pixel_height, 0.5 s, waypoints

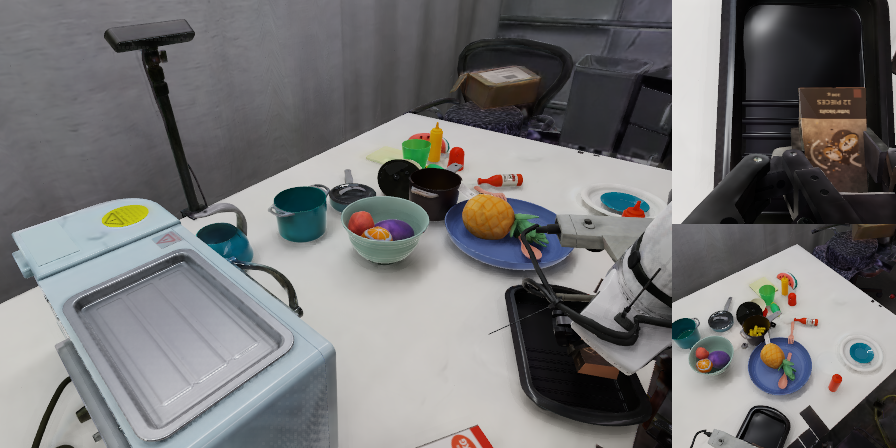R 330 449 387, 13 90 42, 98 -5 -20, 45. Camera 512, -1 54 84, 100 3 0

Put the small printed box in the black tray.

R577367030498499499460
